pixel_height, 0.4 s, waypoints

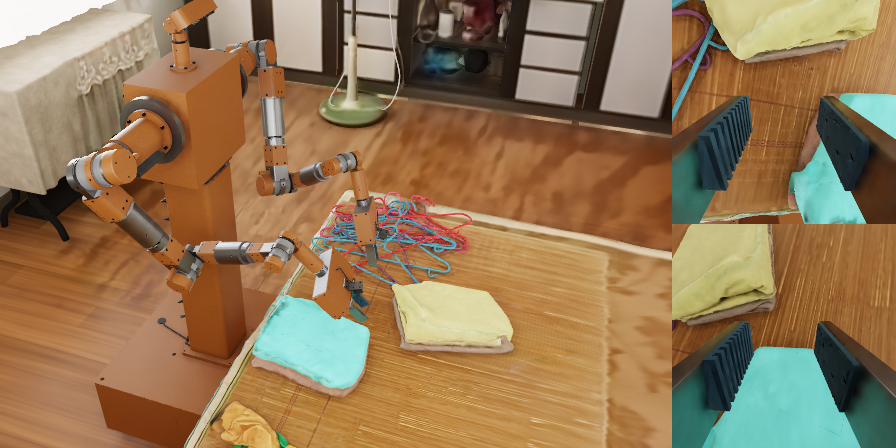R 65 1177 1337, 61 79 4, -10 13 -99, 41. L 104 1181 1553, 18 94 -29, -13 -27 -95, 42. Camera 1350, 0 56 83, 100 0 0

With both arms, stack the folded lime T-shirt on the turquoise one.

R420306159498483505501 L416254152502482504501
